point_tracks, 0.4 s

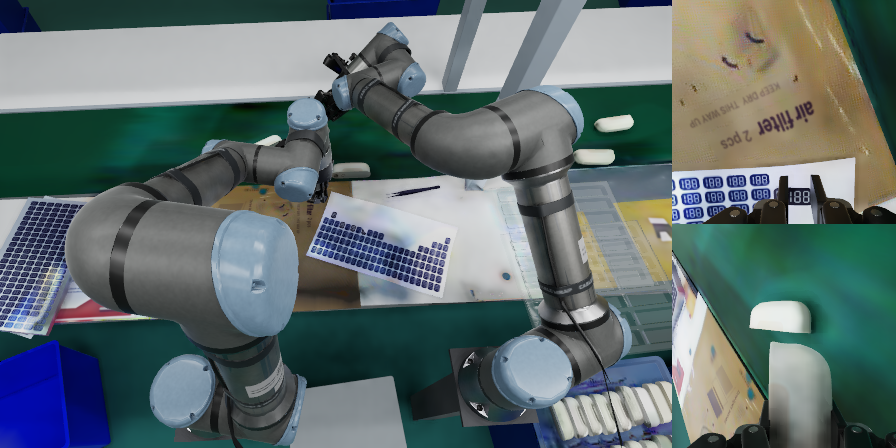R -62 -286 1119, -69 60 41, 52 1 86, 39. L -37 -74 1038, 7 44 90, 37 -84 39, 18. Camera 949, -1 -47 -88
0: (343.3, 91.5, 1.070)
1: (307.9, 120.5, 1.093)
2: (319.7, 125.3, 1.144)
10: (317.1, 169.9, 0.931)
11: (324.8, 189.8, 1.046)
12: (319.2, 201.6, 1.031)

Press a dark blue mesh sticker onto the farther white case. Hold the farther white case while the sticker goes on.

0: (343.3, 91.5, 1.070)
1: (311.9, 122.1, 1.110)
2: (315.9, 123.7, 1.127)
10: (298.8, 131.4, 0.943)
11: (322.5, 145.5, 1.051)
12: (318.3, 151.9, 1.052)
